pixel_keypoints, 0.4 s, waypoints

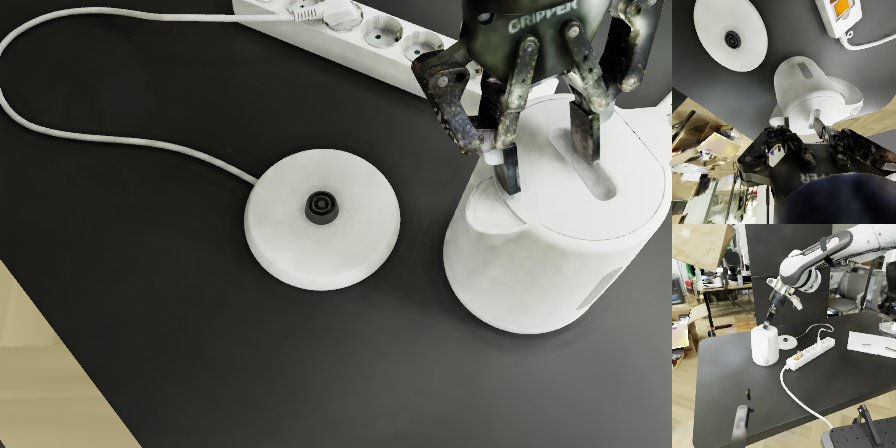R 132 -41 428, 25 74 63, 93 -37 5, 50. Camera 539, 0 -44 -90

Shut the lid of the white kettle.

R688143480654449482756387481
